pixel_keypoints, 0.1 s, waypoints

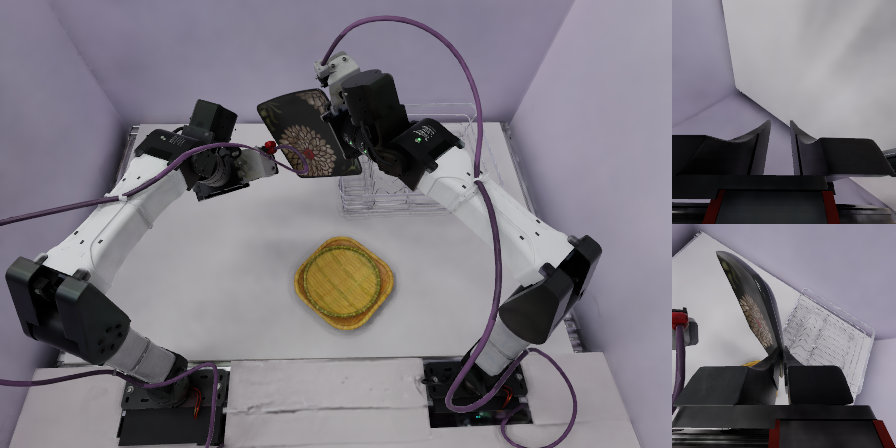R 16 -172 716, -36 -45 82, 84 -53 8, 5. L -262 -88 783, -8 -1 100, 29 96 4, 31. Camera 852, 2 -52 -85

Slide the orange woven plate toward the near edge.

R566372446533346456541335449 L384439539399469531394430535
